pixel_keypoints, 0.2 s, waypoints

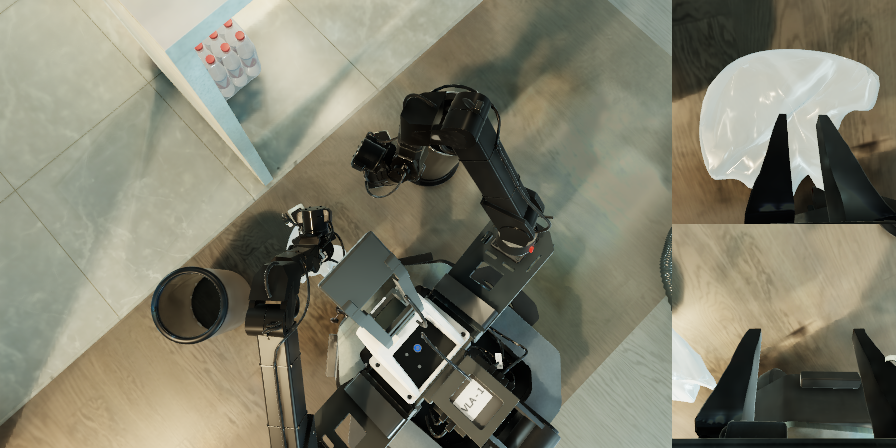R 121 -123 1062, -7 -3 100, 97 -22 6, 49. L -72 28 1105, -20 -18 96, 86 -50 8, 14. Camera 1405, 0 -15 -99

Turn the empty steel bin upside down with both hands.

R555423500532434500560426500 L471531439469511445462517446
